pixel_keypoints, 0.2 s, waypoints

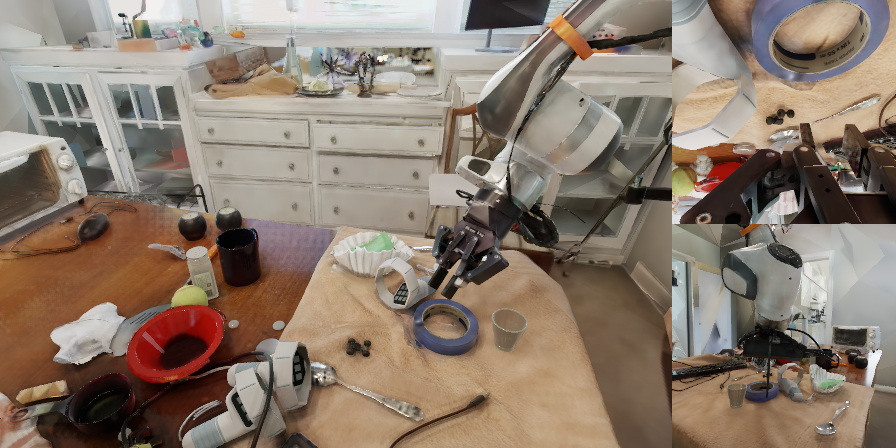R 172 101 604, -54 84 7, 43 36 -83, 29. Camera 507, -1 -86 -51

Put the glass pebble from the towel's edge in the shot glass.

R576500478538581525548608512
